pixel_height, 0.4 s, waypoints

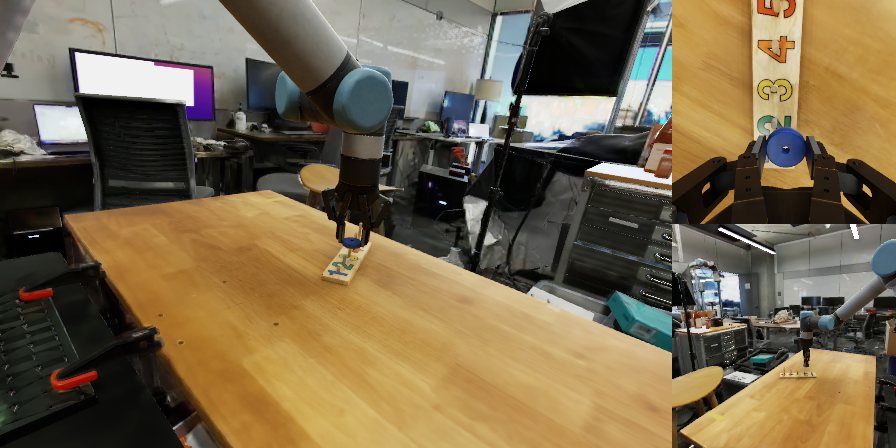R 55 250 666, 0 100 0, 96 0 -28, 35. Camera 330, 3 33 95, 100 -9 0

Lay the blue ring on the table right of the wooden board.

R405271073500500500465
